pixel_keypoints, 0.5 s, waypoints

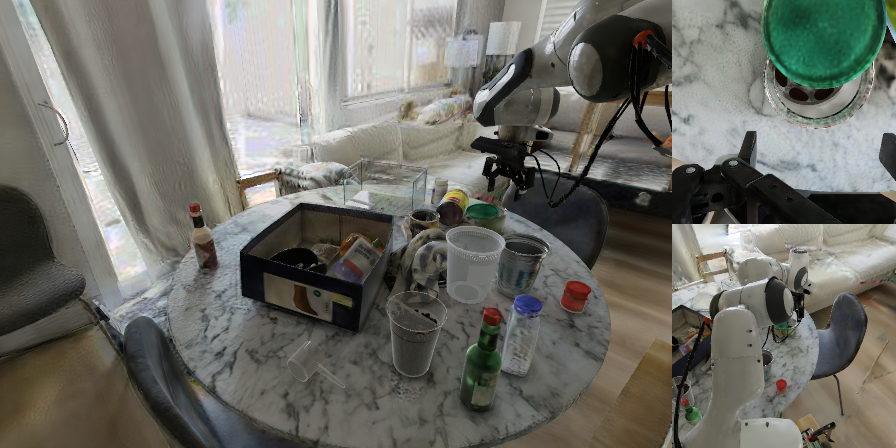R 489 -80 1033, 3 90 44, -48 -37 80, 88. Camera 510, -3 -89 -46

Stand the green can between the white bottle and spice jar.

R668426523675492528648475519
